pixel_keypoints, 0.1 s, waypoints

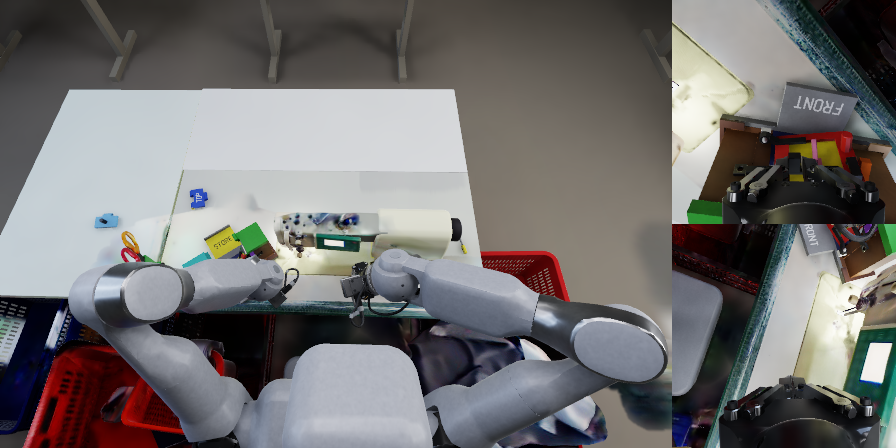R 47 162 990, -24 20 95, -28 -95 13, 0. L -271 147 1126, -33 5 94, -70 66 -28, 14. Camera 1171, -2 -44 -90

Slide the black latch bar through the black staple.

R530583500518593500516582500 L417576499410575501415568497
